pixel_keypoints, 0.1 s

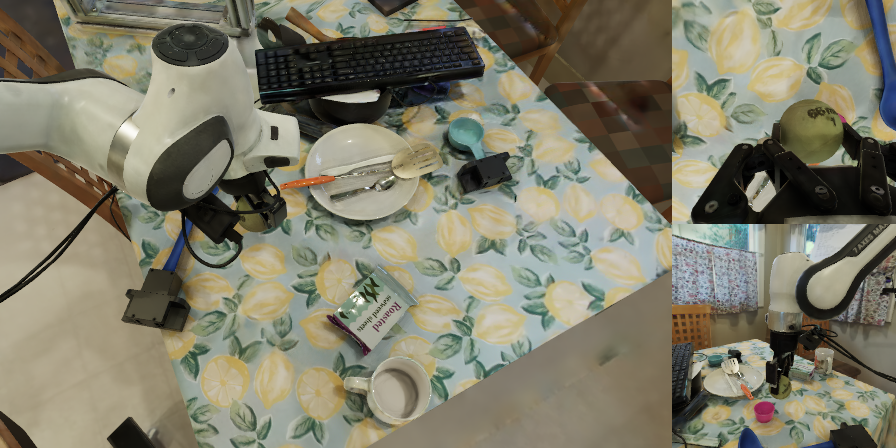R -132 -22 708, 1 43 90, -76 -58 28, 62. Camera 717, 0 -45 -89

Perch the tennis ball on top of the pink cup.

R405392541427465542410445526
